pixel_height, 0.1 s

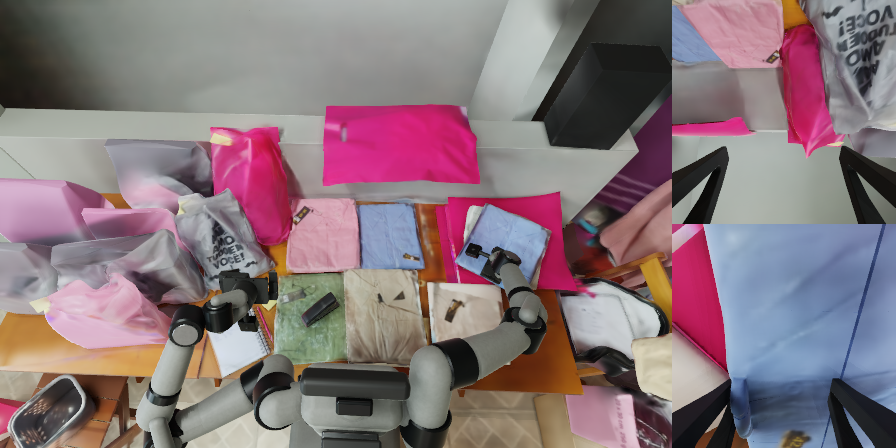R 538 1201 550, 13 97 18, 53 -22 82, 64. L -208 864 388, 5 62 78, -100 2 4, 89. Camera 1246, -1 85 53, 100 1 0

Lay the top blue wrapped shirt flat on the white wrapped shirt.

R493266051502500499490
